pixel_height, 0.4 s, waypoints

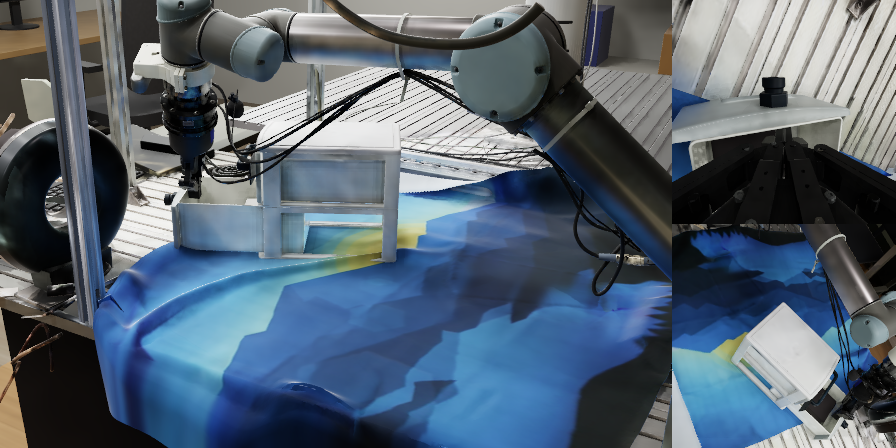R -249 474 1329, -8 90 42, 5 -42 91, 1. Camera 564, 0 37 93, 100 -1 0

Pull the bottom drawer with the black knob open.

R185191090493497509499
